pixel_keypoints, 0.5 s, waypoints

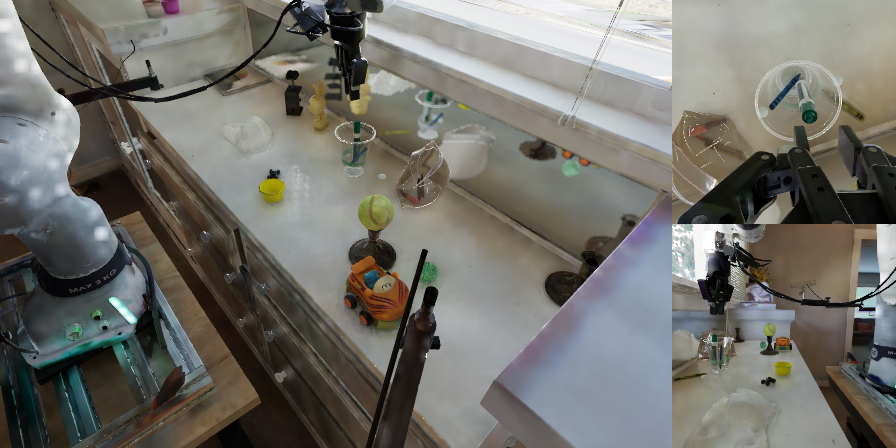R 34 -290 863, 7 71 70, -31 -65 69, 30. Camera 587, 0 -73 -69

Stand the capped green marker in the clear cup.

R516220503522312503514298503
